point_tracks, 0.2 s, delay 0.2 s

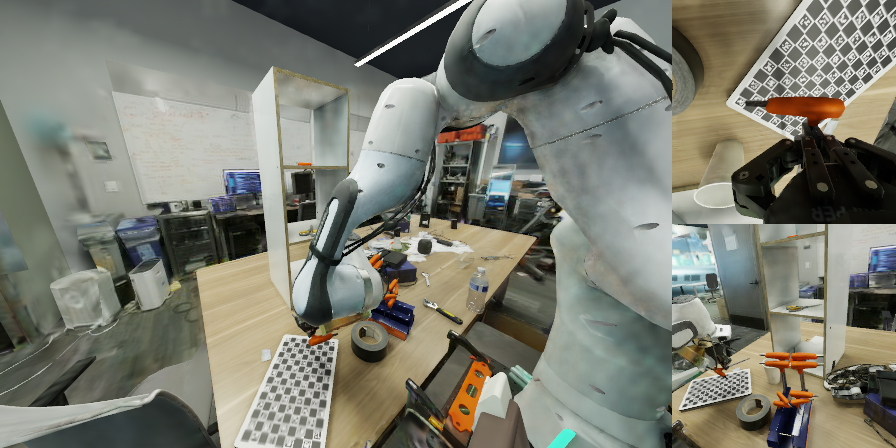R -74 322 572, -28 87 40, -81 0 -58, 7. Camera 597, 0 -96 -27
0: (321.3, 303.7, 0.524)
1: (315.0, 330.7, 0.580)
2: (307.0, 333.7, 0.565)

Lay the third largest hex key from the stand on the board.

0: (322.2, 329.0, 0.538)
1: (315.7, 347.2, 0.607)
2: (310.6, 351.2, 0.594)
